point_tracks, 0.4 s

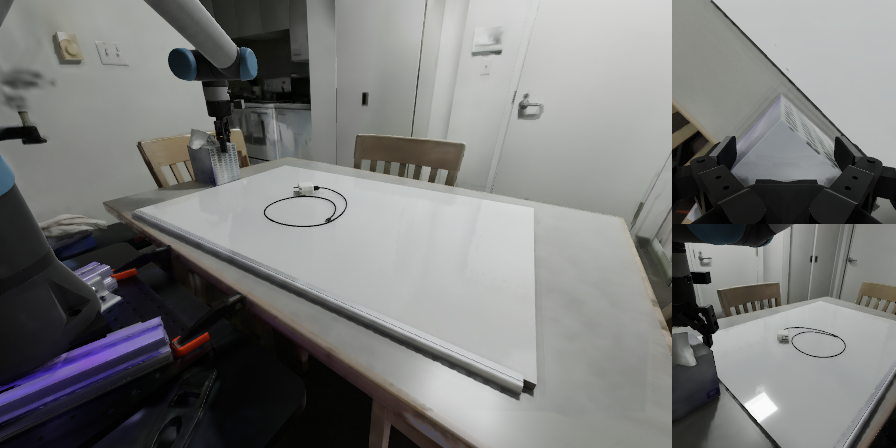R -385 -264 965, 1 90 44, 21 42 -88, 85. Camera 296, -1 -90 -44
0: (219.9, 112.1, 0.913)
1: (228.6, 146.3, 1.011)
2: (224.2, 151.8, 0.919)

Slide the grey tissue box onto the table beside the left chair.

0: (217.1, 110.9, 0.909)
1: (226.2, 145.2, 1.008)
2: (221.7, 150.8, 0.916)
